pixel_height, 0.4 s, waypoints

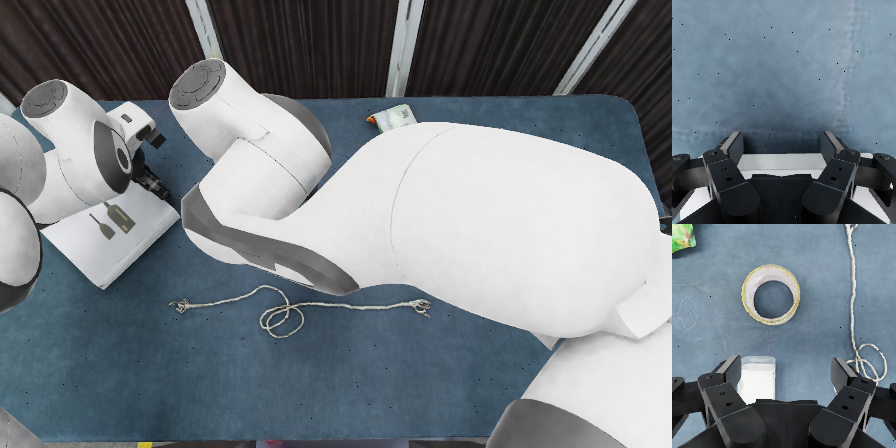R -70 710 309, 23 97 -1, -6 1 -100, 78. L -378 860 435, 9 99 10, 76 0 -65, 70. Camera 883, 0 93 37, 100 0 0

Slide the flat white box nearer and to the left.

R268204152500500495501 L137190053501501500501
